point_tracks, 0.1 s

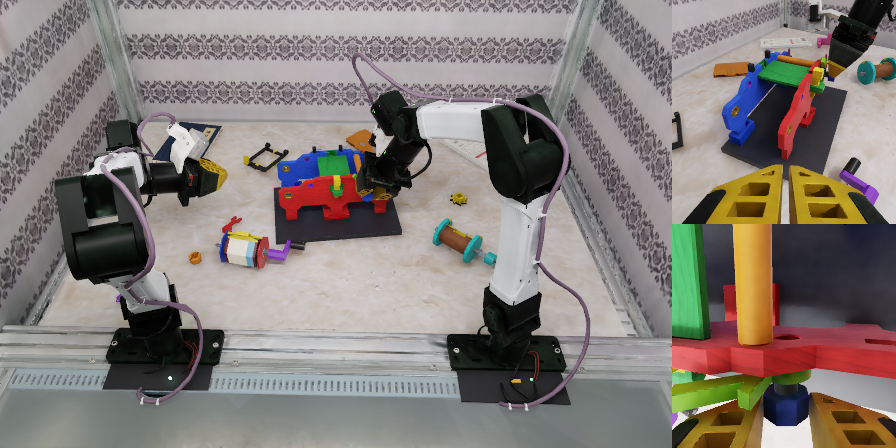R 71 -65 1119, -38 51 77, 92 19 33, 22. L -221 -94 1019, 83 -11 54, 49 60 -63, 0. Camera 820, 0 -73 -69
0: (396.2, 158.9, 1.027)
1: (360.5, 191.3, 1.112)
2: (378.3, 195.6, 1.125)
10: (157.9, 178.9, 0.954)
11: (223.0, 177.9, 1.013)
12: (219.4, 172.3, 1.026)

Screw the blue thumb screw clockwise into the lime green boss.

0: (403.1, 162.1, 1.034)
1: (365.2, 192.8, 1.115)
2: (373.1, 195.7, 1.123)
10: (158.0, 178.8, 0.954)
11: (223.1, 177.9, 1.013)
12: (219.4, 172.2, 1.026)
